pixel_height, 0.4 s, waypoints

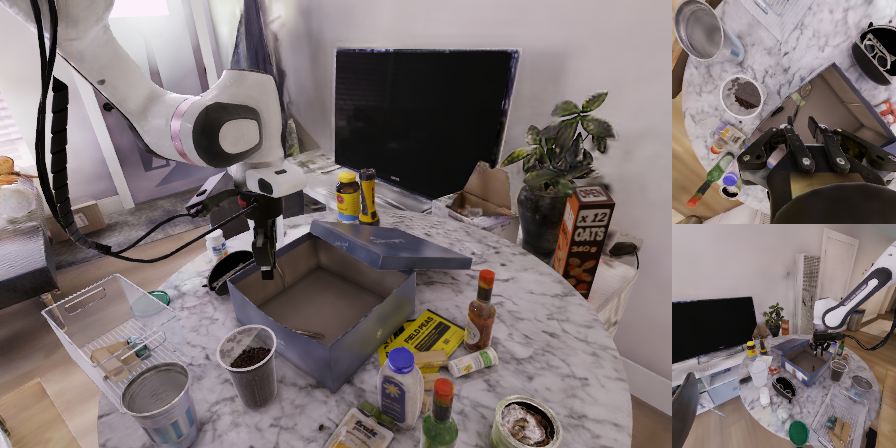R -154 393 572, -6 100 -6, -4 6 100, 33. Camera 578, -3 47 88, 100 7 0

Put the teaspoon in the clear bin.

R299284129501521494491
